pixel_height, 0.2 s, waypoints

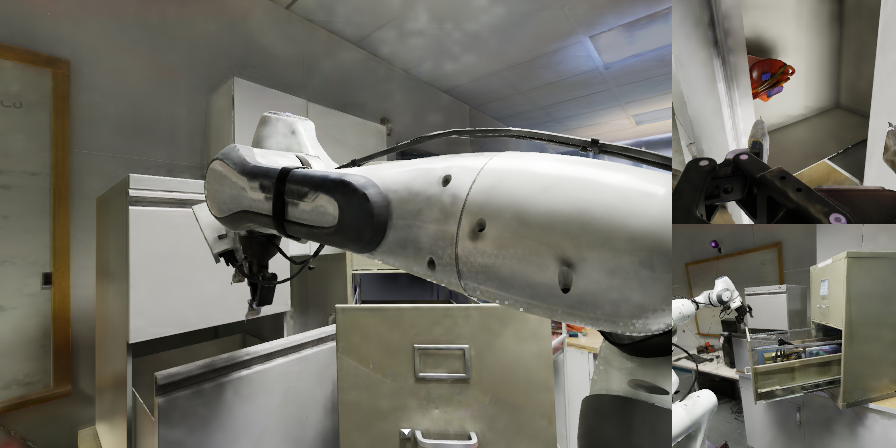R -181 124 625, -32 83 45, -49 -56 67, 88. Camera 552, 0 -3 100, 100 3 0

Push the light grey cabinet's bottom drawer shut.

R238313417499501500500
